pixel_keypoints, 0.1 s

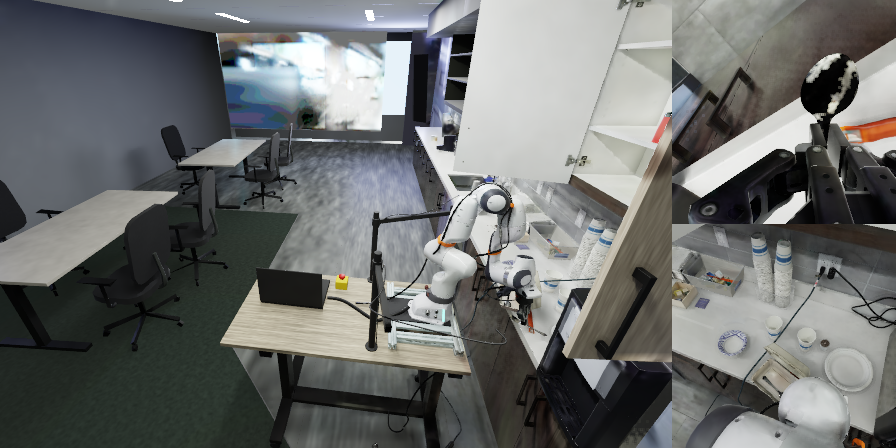R 922 482 1540, 13 96 24, 73 -26 64, 9. Camera 1191, 0 -89 -46

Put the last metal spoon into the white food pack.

R681604521679638524680636517
